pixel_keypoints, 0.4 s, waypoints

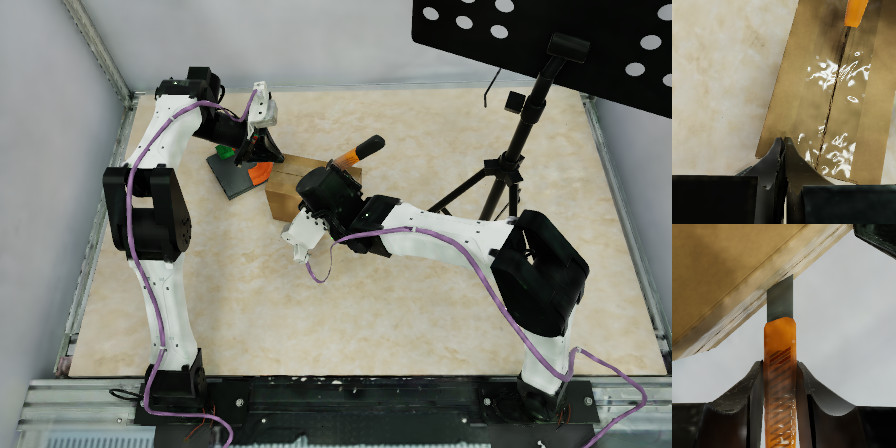R -3 -98 947, -23 -40 89, -75 -51 -42, 23. L -114 -136 1009, 89 20 41, 1 89 -46, 0. Camera 950, -3 -48 -87

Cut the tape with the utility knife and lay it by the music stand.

R517465515505436508497429519 L384380505441414507442399510
